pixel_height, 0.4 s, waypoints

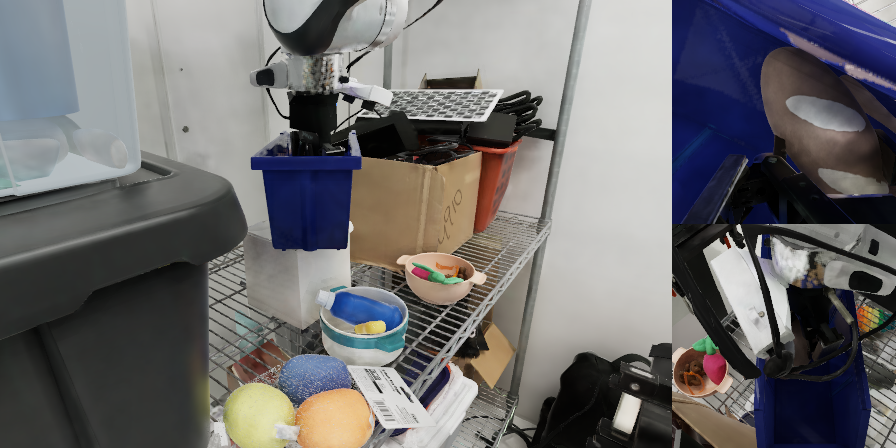R -35 195 624, -1 100 7, 44 7 -90, 65. Camera 380, 0 36 93, 100 1 0

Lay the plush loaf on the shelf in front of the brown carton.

R315172228500500500460
